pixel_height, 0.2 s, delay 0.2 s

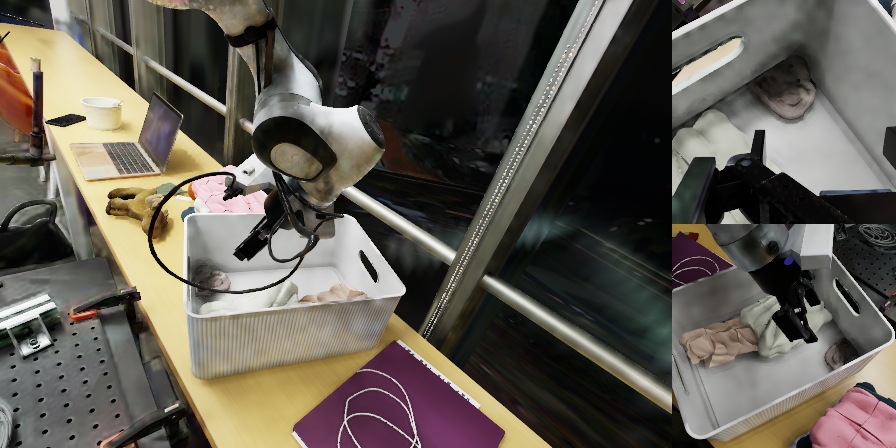R -90 392 552, -47 84 26, 25 -15 96, 84. Camera 548, 11 49 86, 98 -21 0

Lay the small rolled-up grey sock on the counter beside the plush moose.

R246250148497497502501
